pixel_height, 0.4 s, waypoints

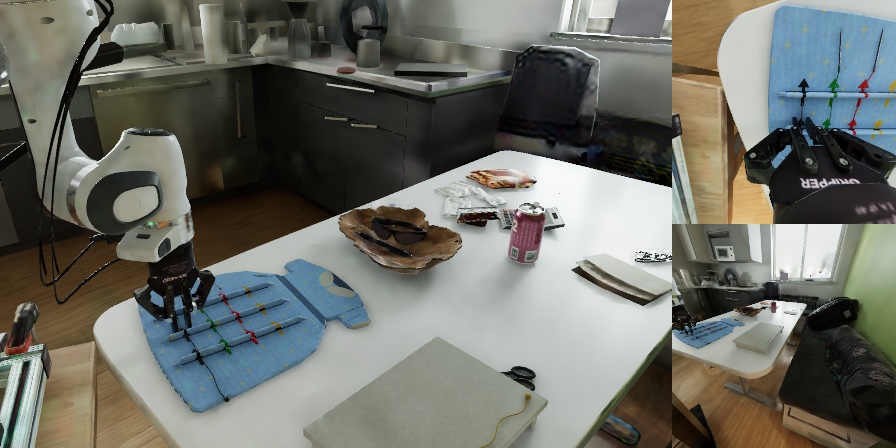R -271 552 735, 1 100 -1, 85 0 52, 20. Camera 572, 0 44 90, 100 0 0

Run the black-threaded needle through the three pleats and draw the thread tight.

R181321026501500500499
